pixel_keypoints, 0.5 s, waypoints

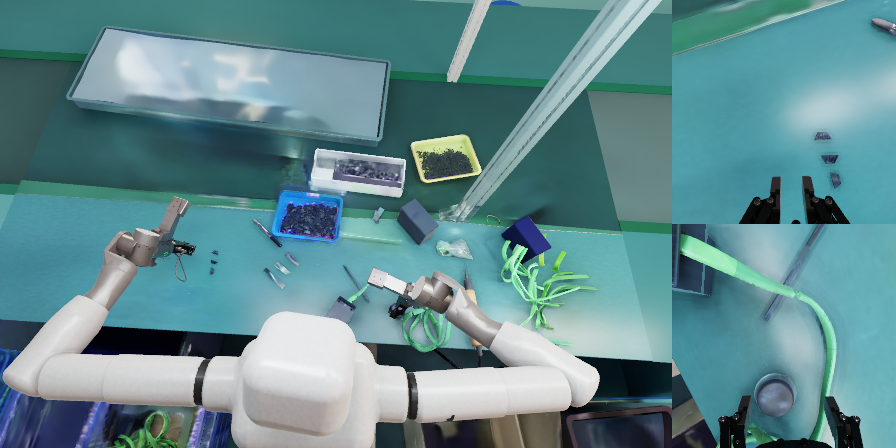R 189 240 1171, -19 27 94, 45 -83 33, 69. L -469 72 1202, 10 6 99, 94 32 -12, 19. Camera 1250, 1 -38 -93

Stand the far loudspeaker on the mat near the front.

R578621514558649511570606514 L334534500361538500348530500
